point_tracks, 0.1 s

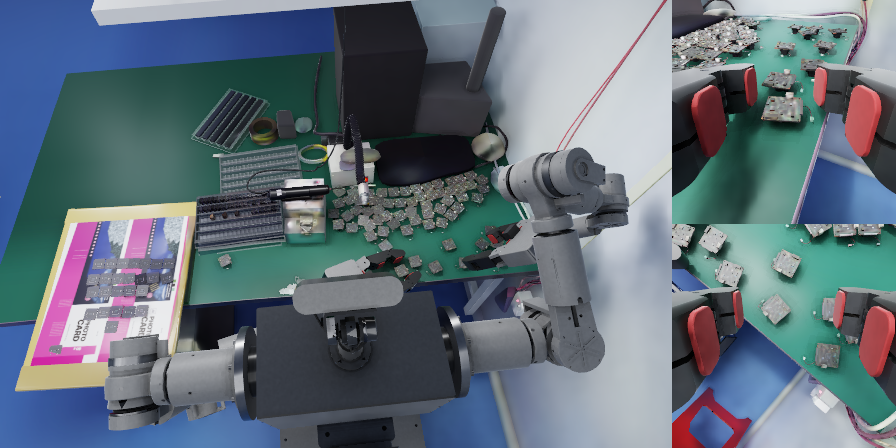R 459 82 1294, -28 19 94, 71 -62 34, 106. L 237 140 1355, 83 -27 49, 49 78 -39, 71. Camera 1284, -2 -50 -87
0: (506.8, 244.2, 1.181)
1: (469.3, 262.8, 1.273)
2: (492.7, 237.4, 1.316)
10: (379.2, 278.4, 1.296)
11: (415.1, 277.7, 1.337)
12: (399.8, 255.1, 1.373)

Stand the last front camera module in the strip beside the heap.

0: (506.9, 244.2, 1.181)
1: (469.4, 262.7, 1.273)
2: (492.8, 237.4, 1.316)
10: (379.1, 276.9, 1.283)
11: (415.1, 275.7, 1.325)
12: (400.2, 253.9, 1.359)
